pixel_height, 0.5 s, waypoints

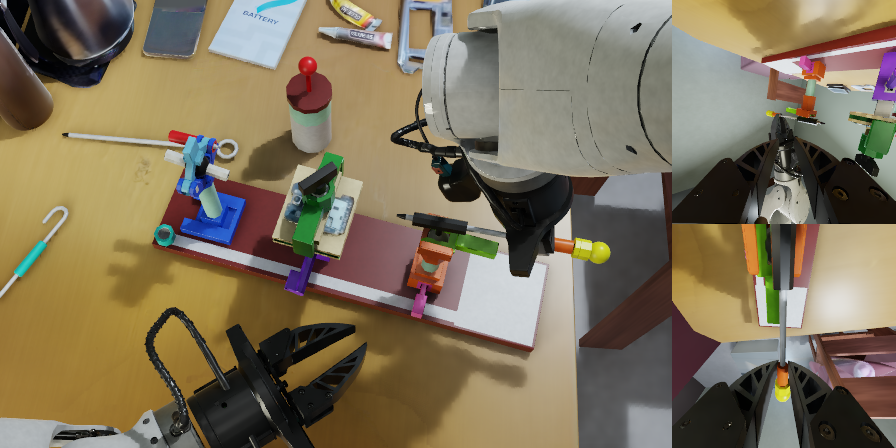R 215 663 276, 36 93 -10, 25 0 97, 12. L 14 675 175, 85 7 53, -53 15 83, 29. Camera 834, 0 91 41, 100 0 0

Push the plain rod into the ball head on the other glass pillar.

R509232170499500497488 L351343159500500500499
